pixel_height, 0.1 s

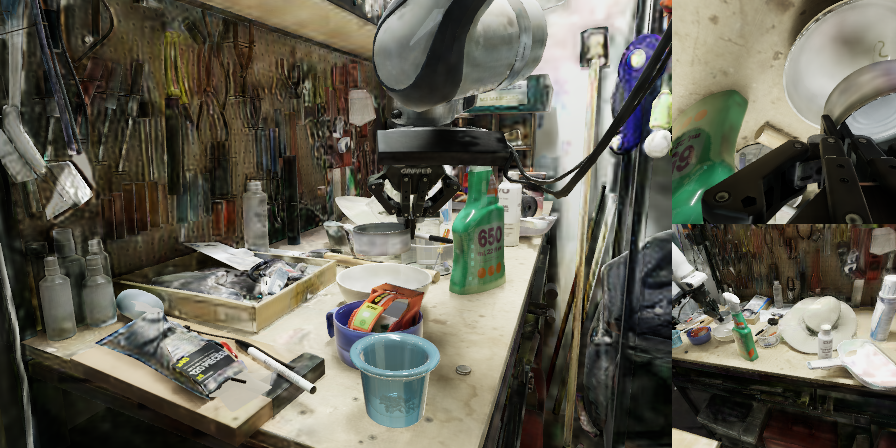R 103 134 633, -2 94 34, -100 -3 4, 4. Camera 257, -1 19 98, 100 3 0

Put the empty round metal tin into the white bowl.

R417243103501503501496
